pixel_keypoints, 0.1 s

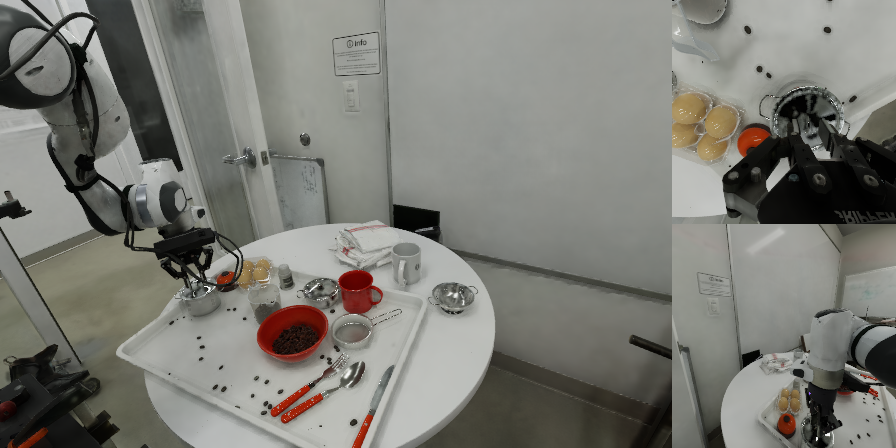R -383 159 948, 11 89 44, -89 29 -36, 28. Camera 610, -11 -89 -44

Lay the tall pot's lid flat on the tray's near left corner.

R348530500365585495357588505
